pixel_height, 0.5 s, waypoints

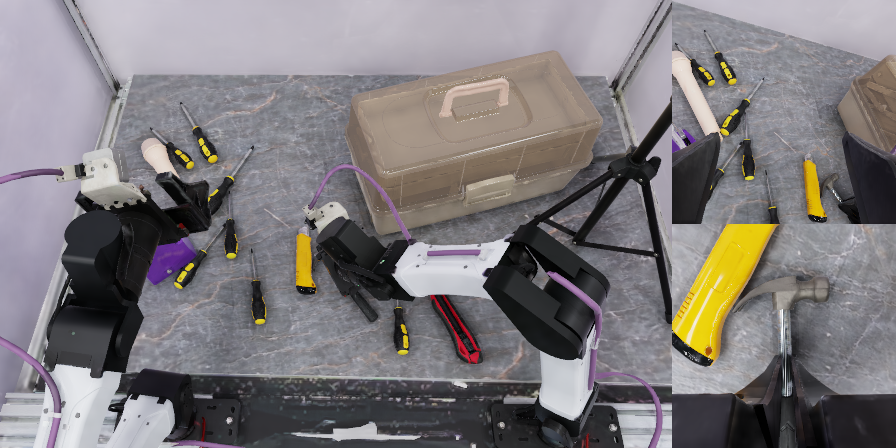R -18 944 434, -37 77 52, 81 0 58, 8. L -249 655 432, 6 16 99, 95 -32 -1, 89. Camera 962, -2 87 50, 100 3 0

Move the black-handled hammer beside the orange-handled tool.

R347273073498516500492
